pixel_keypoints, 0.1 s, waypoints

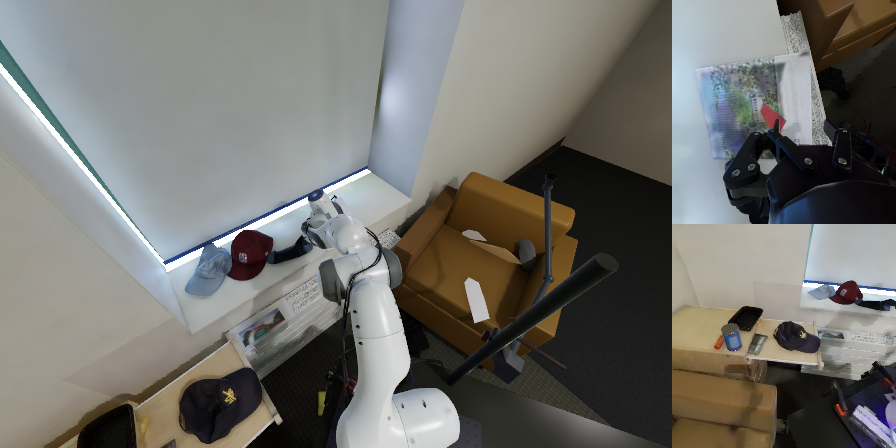R 16 58 1298, 28 50 82, 42 70 -57, 77. Camera 1034, 0 -69 -73

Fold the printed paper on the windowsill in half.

R497502503501513495506527510
